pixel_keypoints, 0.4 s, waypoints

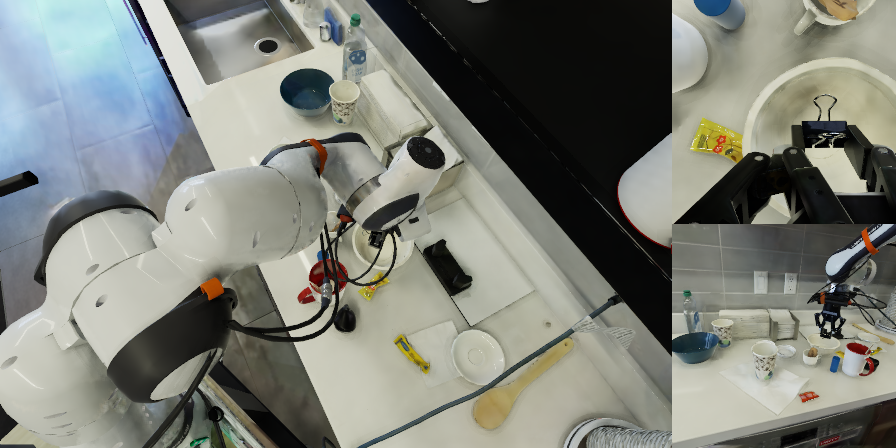R 96 28 922, -15 42 89, 37 -81 45, 32. Camera 927, 0 -45 -89

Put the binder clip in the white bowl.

R552485520537528520544509514
